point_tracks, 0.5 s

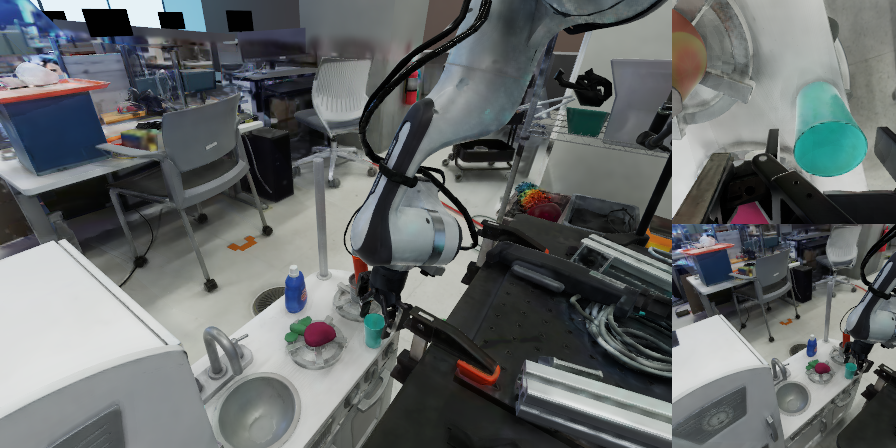R 85 224 761, -18 90 41, 56 43 -71, 71. Camera 642, 0 -86 -52
0: (386.9, 279.7, 0.712)
1: (361.7, 312.0, 0.793)
2: (387.7, 338.1, 0.729)

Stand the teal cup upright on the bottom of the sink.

0: (387.0, 279.6, 0.713)
1: (367.4, 317.3, 0.780)
2: (381.6, 331.6, 0.744)
